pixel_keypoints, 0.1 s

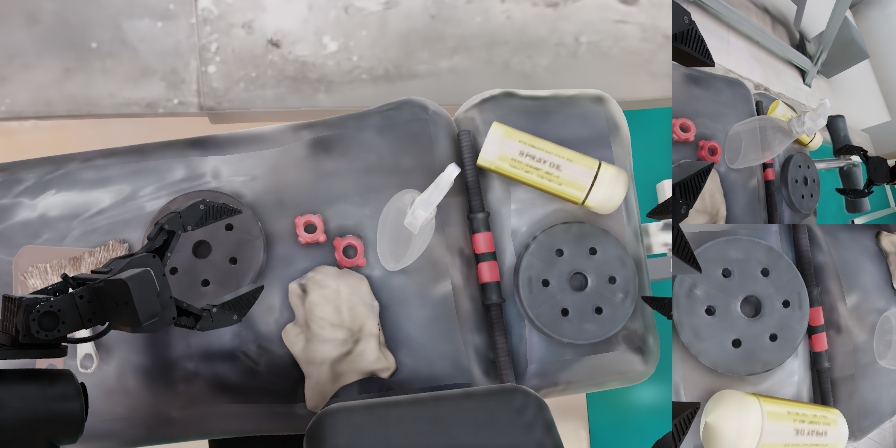R 422 47 1052, -53 5 85, 11 -99 12, 108. L -101 29 880, 74 -31 60, 26 95 16, 86. Camera 1085, 0 -20 -98

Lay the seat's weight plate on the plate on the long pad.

R871569522801645515799511521 L371564485468585486459463481
